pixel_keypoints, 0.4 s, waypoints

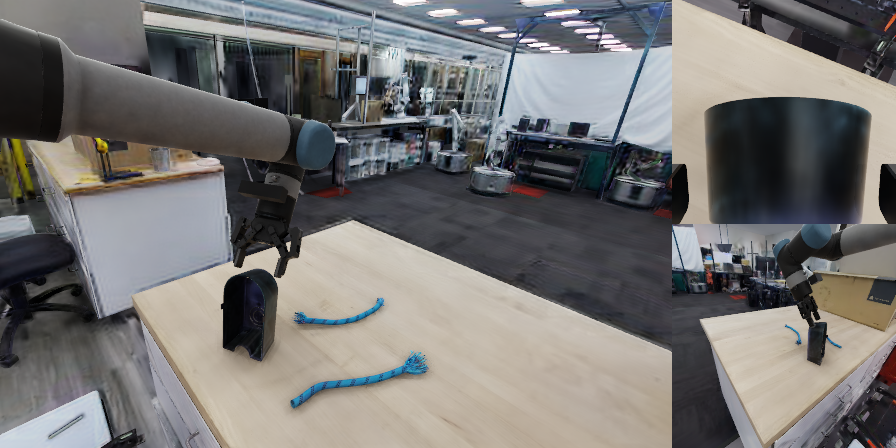R -157 91 660, -24 95 -19, -94 -18 30, 85. Camera 512, 5 -92 -39

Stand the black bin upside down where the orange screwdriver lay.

R447489558450574528405557529
